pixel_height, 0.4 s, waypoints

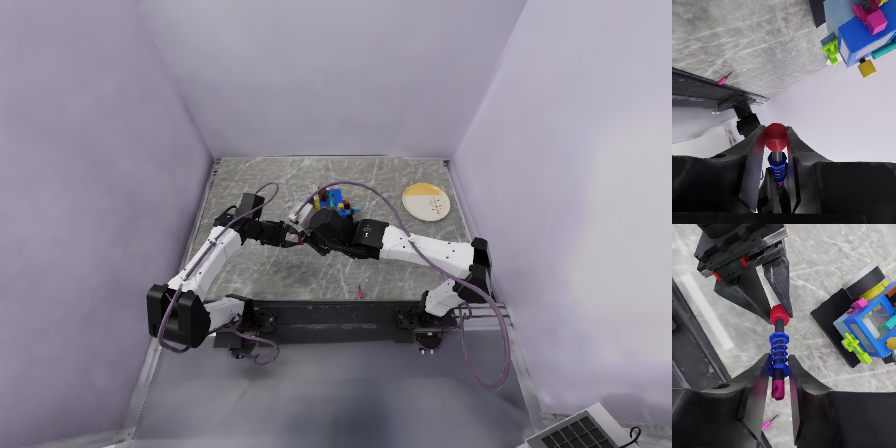R -58 699 376, -62 63 46, 49 -15 86, 20. L -109 752 410, 62 75 24, 19 -44 88, 22. Camera 937, 1 85 53, 100 -2 0

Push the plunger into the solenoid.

R312240233500498499480 L299239184500500500478
